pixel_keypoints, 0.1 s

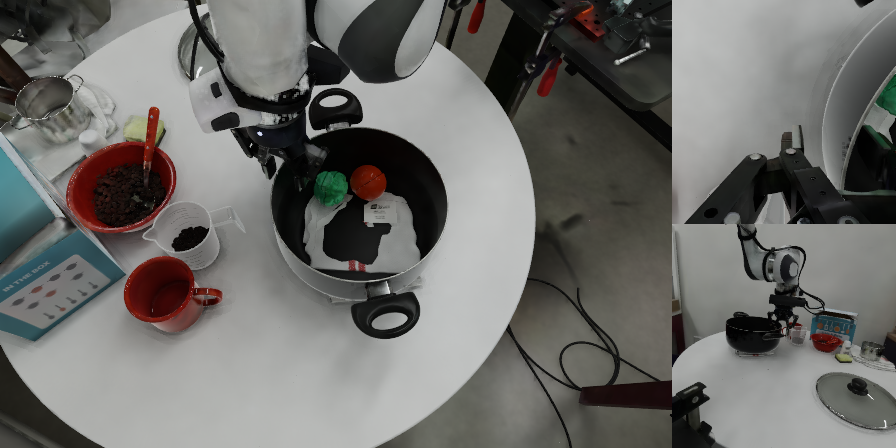R -74 -69 677, 0 46 89, 91 37 -19, 46. Camera 661, 0 -45 -89

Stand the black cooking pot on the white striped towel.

R441348497432416497469437499
